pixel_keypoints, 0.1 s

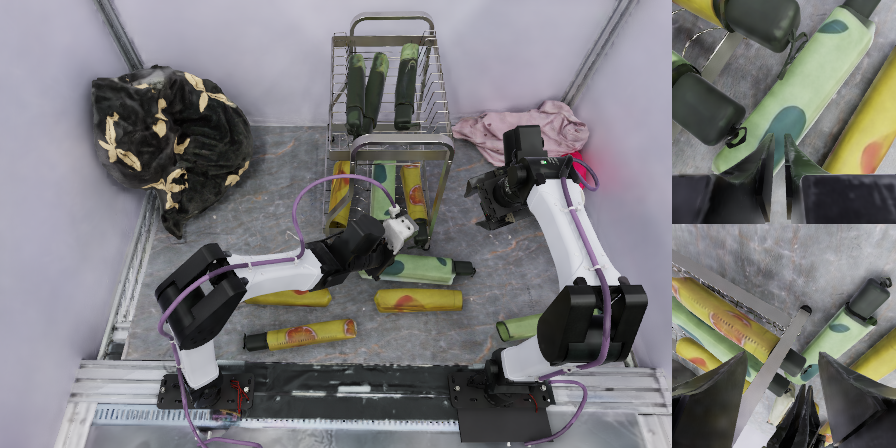R 306 -36 916, 5 12 99, 34 93 -13, 58. L 123 79 973, 69 -8 72, 54 72 -44, 8. Camera 962, -2 -51 -86

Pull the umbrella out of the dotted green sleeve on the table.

R650479528632476527642530514 L519563500556556502551547499
